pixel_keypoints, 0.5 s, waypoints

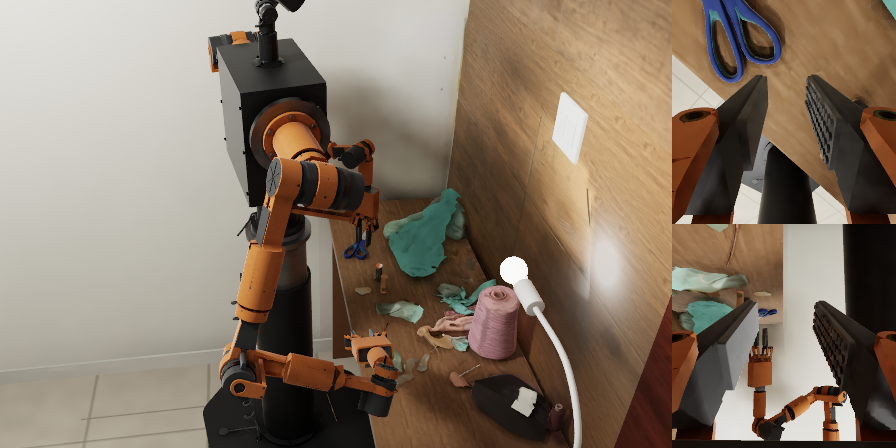R 66 277 1739, -12 -8 99, -99 8 -11, 38. L 86 50 2170, 0 82 57, 82 32 -47, 25. Base. Camera 1359, 0 -83 -56

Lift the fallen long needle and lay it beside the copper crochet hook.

R534682500539663500514666500 L528476500535528499520519501 B483483500
